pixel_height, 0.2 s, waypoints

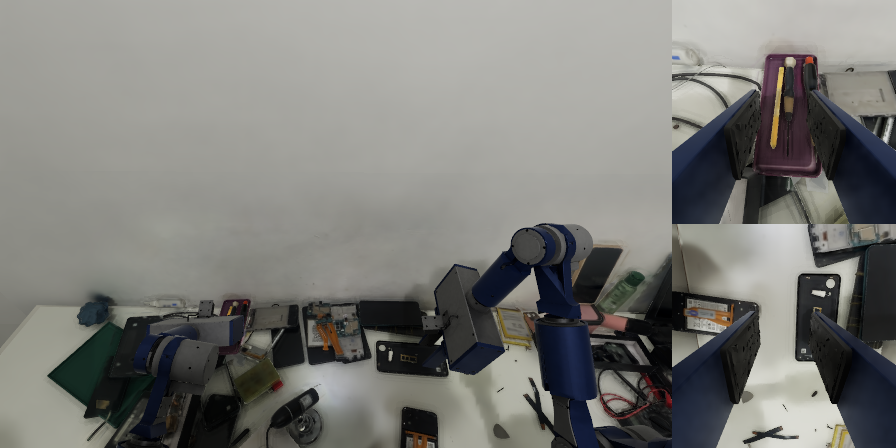R 183 592 304, -25 97 2, 7 0 100, 35. L -269 663 415, -4 76 65, 100 0 6, 34. Base. Camera 748, 0 66 75, 100 0 0

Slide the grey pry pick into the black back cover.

R430352157499500500500 L218322098501500499501 B500500500
